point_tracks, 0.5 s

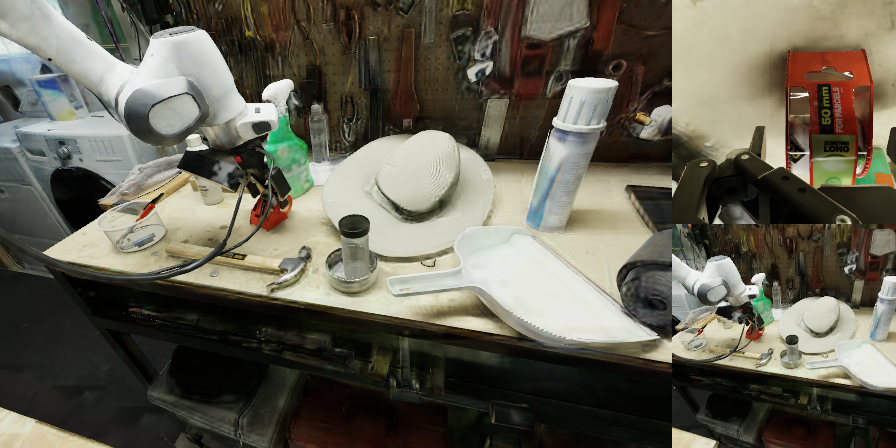R -144 -49 685, 24 65 72, -80 -29 53, 88. Camera 379, -7 -82 -56
0: (246.8, 157.9, 0.598)
1: (288.3, 208.2, 0.656)
2: (254.8, 195.7, 0.713)

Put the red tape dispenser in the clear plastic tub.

0: (248.8, 160.3, 0.604)
1: (289.9, 209.8, 0.662)
2: (256.4, 197.4, 0.719)
